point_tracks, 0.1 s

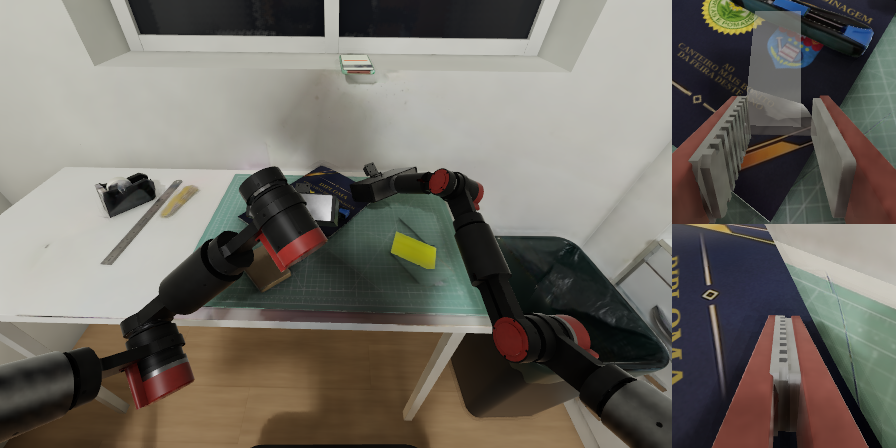R 65 -107 803, -46 -10 88, 85 -35 40, 0. L -61 -14 609, 6 9 99, 100 7 -7, 28. Base. Head 0 42. Camera 487, 1 -74 -67
0: (385.9, 184.4, 0.697)
1: (356.6, 186.3, 0.799)
2: (362.5, 184.1, 0.807)
10: (295.4, 209.0, 0.489)
11: (318.3, 217.9, 0.607)
12: (295.8, 216.4, 0.610)
base: (0.000, 0.000, 0.000)
head: (0.000, 0.734)

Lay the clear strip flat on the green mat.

10: (297.0, 212.5, 0.491)
11: (320.7, 222.6, 0.607)
12: (301.0, 220.0, 0.613)
head: (0.000, 0.732)
